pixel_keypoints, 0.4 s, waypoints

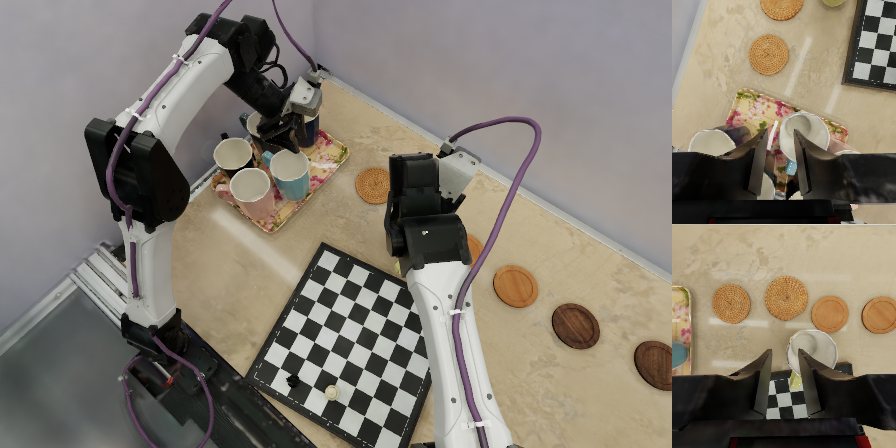R 156 -13 664, 40 -24 89, 82 53 -22, 35. L -74 -170 739, 68 47 56, -30 88 -37, 34. Camera 762, -1 -42 -91

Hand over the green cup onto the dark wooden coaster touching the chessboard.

R566540597569503581590523584 L416317500459393498469358501
